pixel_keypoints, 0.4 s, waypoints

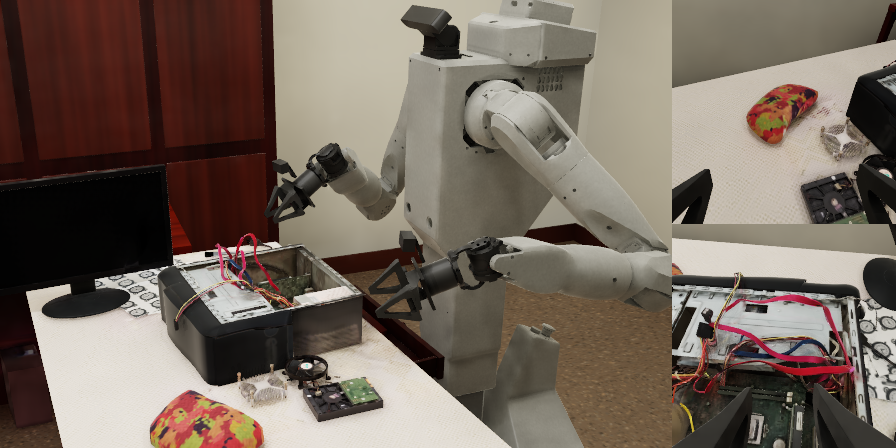R -155 -21 1841, -70 67 -24, -55 -29 78, 38. L 78 139 1366, -93 36 5, -8 -34 94, 89. Base. Head 0 48. Camera 881, 0 -94 -34

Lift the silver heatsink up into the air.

R481456456456515452443506447 L604577500540594500547633500 B500500500
